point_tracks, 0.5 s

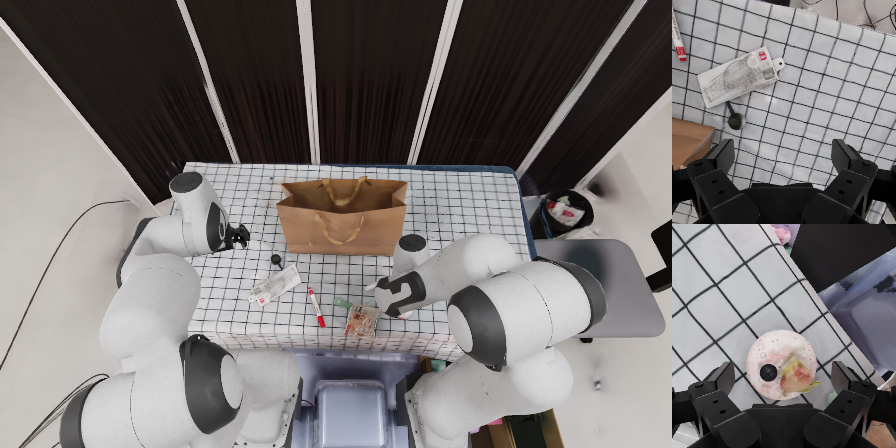R 217 262 1154, 7 66 75, -64 60 -47, 85. L -317 71 1048, 1 49 87, -98 19 -9, 85. Camera 1182, -1 -50 -86
0: (405.9, 285.2, 1.064)
1: (411.8, 293.5, 1.178)
2: (393.8, 316.5, 1.129)
10: (215.8, 228.3, 0.943)
11: (210.2, 251.5, 1.043)
12: (246.1, 244.6, 1.053)

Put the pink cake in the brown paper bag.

0: (405.4, 287.7, 1.078)
1: (411.3, 295.9, 1.193)
2: (393.5, 318.7, 1.143)
10: (215.8, 228.3, 0.943)
11: (210.2, 251.5, 1.043)
12: (246.0, 244.6, 1.053)
